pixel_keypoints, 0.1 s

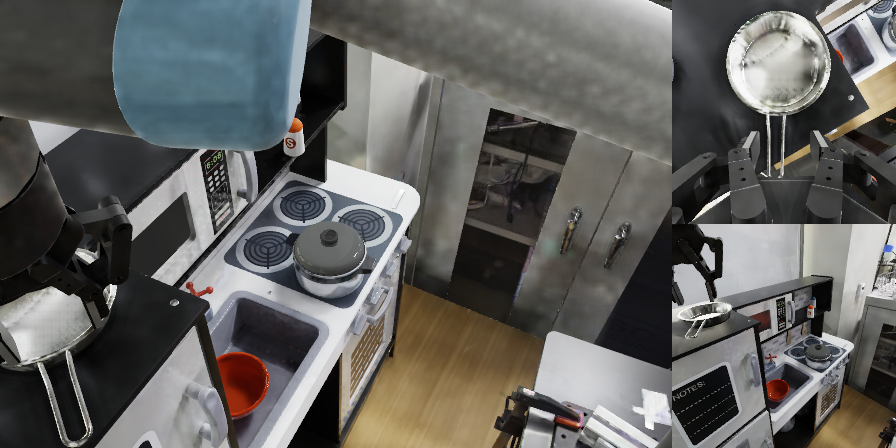R -193 67 389, -11 60 79, 84 -38 40, 46. Camera 772, 0 -72 -70

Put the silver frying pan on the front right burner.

R134530484154717494251657484
